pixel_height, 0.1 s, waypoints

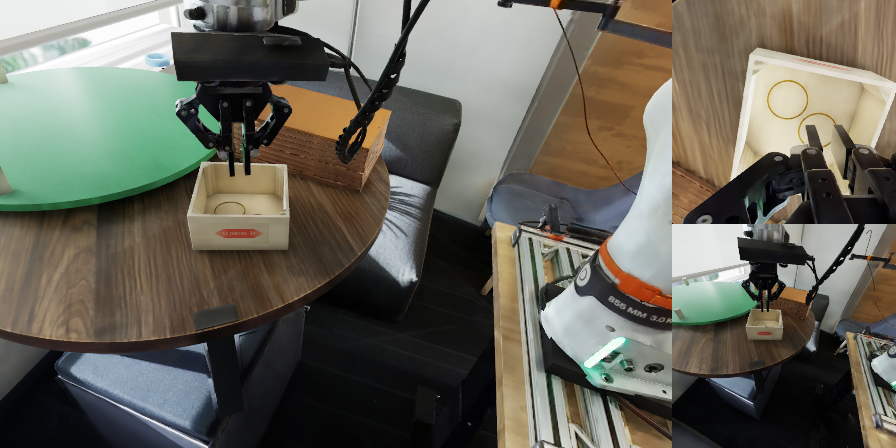R -96 276 429, 0 100 0, -95 0 -32, 16. Camera 391, 8 65 76, 99 -12 0

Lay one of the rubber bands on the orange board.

R240168109500499500499
